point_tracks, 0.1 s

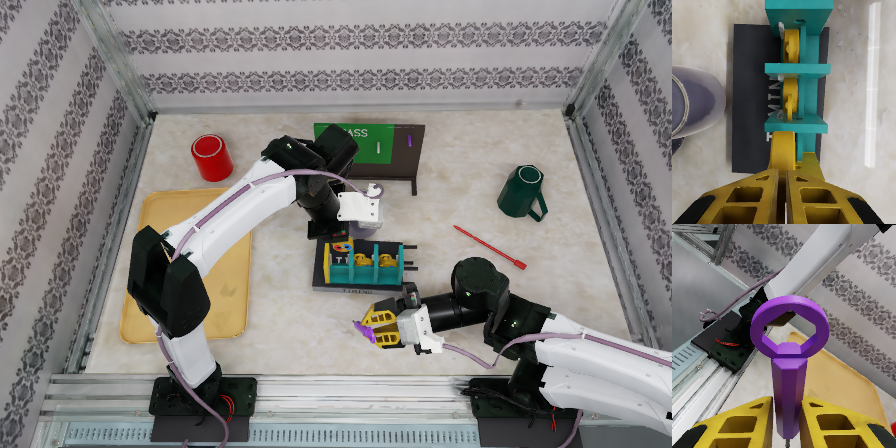R 52 163 758, -97 21 8, -22 -98 -4, 12. L 12 16 897, 35 47 81, -4 87 -49, 4. Camera 963, -3 -51 -86
0: (444.1, 311.8, 0.749)
1: (371.1, 336.8, 0.759)
2: (366.8, 317.2, 0.758)
10: (318.0, 200.1, 0.799)
11: (342.1, 238.3, 0.891)
12: (342.6, 227.1, 0.902)

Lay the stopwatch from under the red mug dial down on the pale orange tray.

0: (444.2, 308.8, 0.746)
1: (369.0, 326.8, 0.755)
2: (366.9, 314.5, 0.753)
10: (306.8, 203.5, 0.787)
11: (337.5, 247.1, 0.866)
12: (336.9, 238.4, 0.879)
